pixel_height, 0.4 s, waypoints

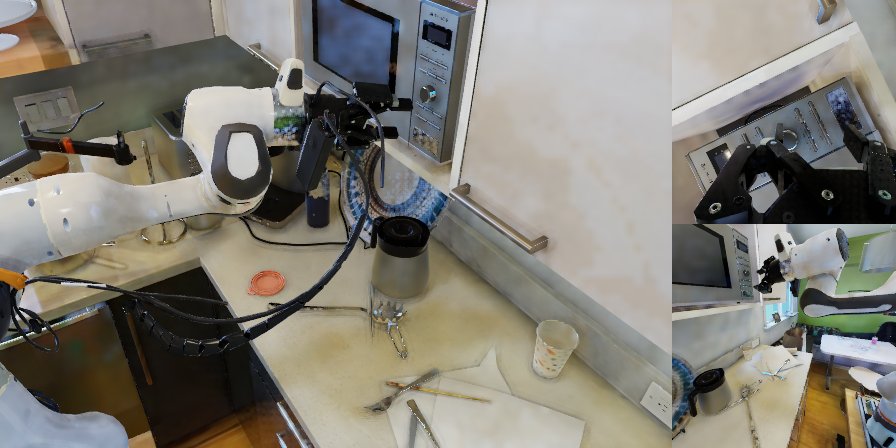R 107 414 832, 96 14 24, -23 89 39, 68. Camera 1032, 0 60 80, 100 0 0

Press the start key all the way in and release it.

R388123617499498501520
